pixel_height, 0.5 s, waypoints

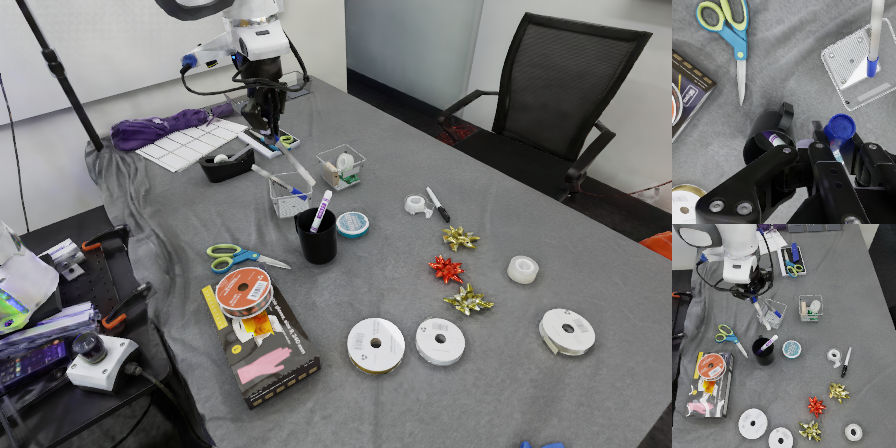R -144 359 661, -2 100 1, 36 0 93, 17. Camera 618, -3 67 74, 100 5 0

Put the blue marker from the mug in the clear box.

R257134239499463500483
